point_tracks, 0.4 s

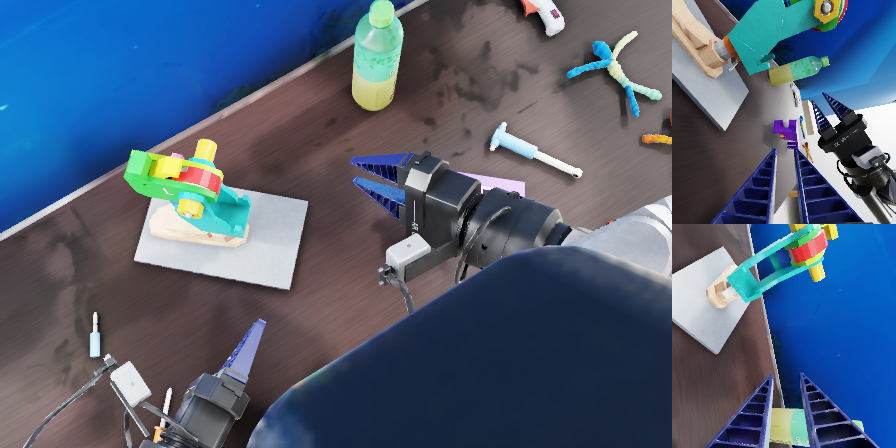R 26 -60 764, -84 -32 44, -11 -70 -71, 29. L -93 120 741, 37 -80 46, 36 -33 -87, 20. Camera 878, 0 -29 -96
0: (451.2, 204.2, 0.711)
1: (359.8, 188.3, 0.781)
2: (356.5, 157.5, 0.746)
10: (206.3, 427.8, 0.685)
11: (259.4, 325.1, 0.723)
12: (250.8, 331.9, 0.758)

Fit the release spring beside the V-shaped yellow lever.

0: (485.6, 212.8, 0.704)
1: (398.0, 197.4, 0.787)
2: (396.6, 163.0, 0.759)
10: (248.9, 420.7, 0.691)
11: (304.2, 322.8, 0.734)
12: (291.3, 329.4, 0.768)
